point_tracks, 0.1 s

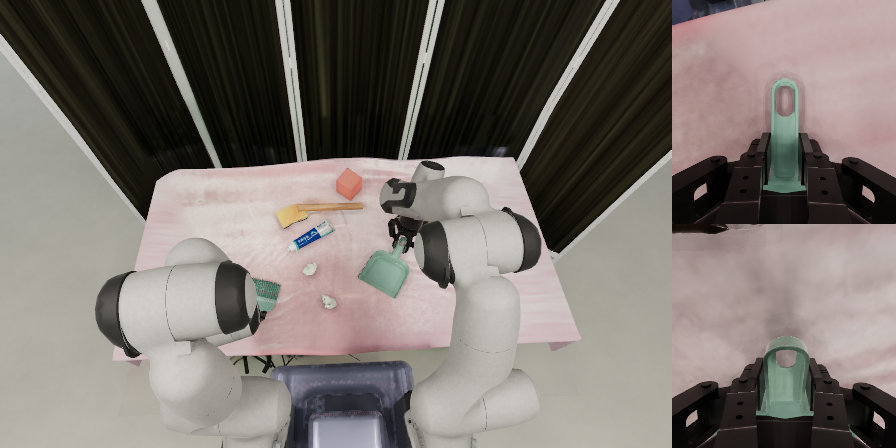R 220 75 1314, -17 74 65, 85 44 -28, 28. L -268 295 1202, 0 52 85, -98 -19 12, 19. Camera 1200, 0 -52 -85
0: (411.2, 219.7, 1.236)
1: (394.4, 242.9, 1.321)
2: (407.1, 249.4, 1.307)
10: (241.7, 305.6, 1.100)
11: (243.8, 317.4, 1.204)
12: (255.7, 320.2, 1.200)

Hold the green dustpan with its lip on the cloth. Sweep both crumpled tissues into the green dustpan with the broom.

0: (411.5, 219.9, 1.227)
1: (395.8, 243.7, 1.310)
2: (405.7, 249.1, 1.299)
10: (241.7, 303.6, 1.090)
11: (245.2, 316.5, 1.193)
12: (254.3, 318.2, 1.190)
